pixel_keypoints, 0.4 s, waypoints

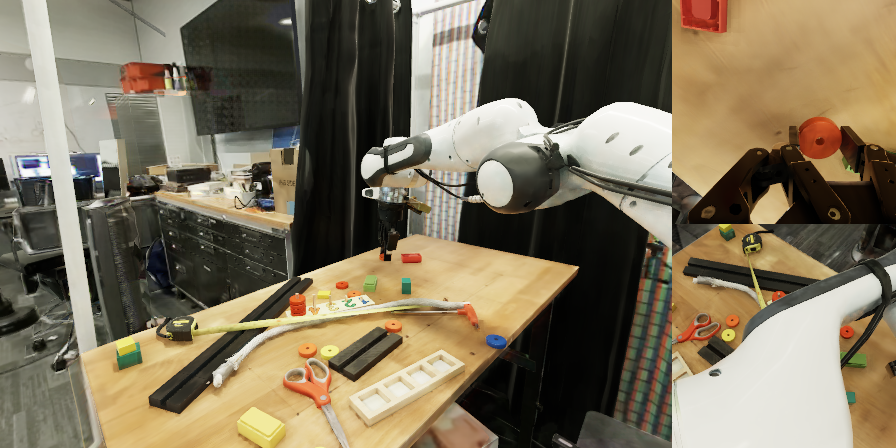R 151 95 1026, -5 97 24, 12 25 -96, 36. Camera 406, -4 -97 -24

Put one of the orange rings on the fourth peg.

R518492358514556351518562365
